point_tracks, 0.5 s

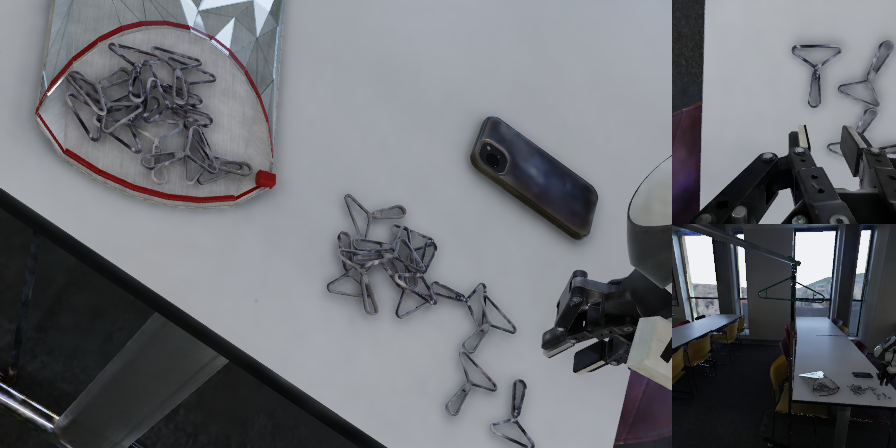R 204 112 879, -48 44 76, -85 -45 -27, 31. Camera 696, 47 -44 -76
0: (669.6, 300.1, 0.788)
1: (592.5, 364.3, 0.886)
2: (546.5, 339.9, 0.872)

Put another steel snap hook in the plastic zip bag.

0: (636.8, 317.9, 0.814)
1: (565.1, 378.1, 0.912)
2: (520.7, 354.9, 0.899)
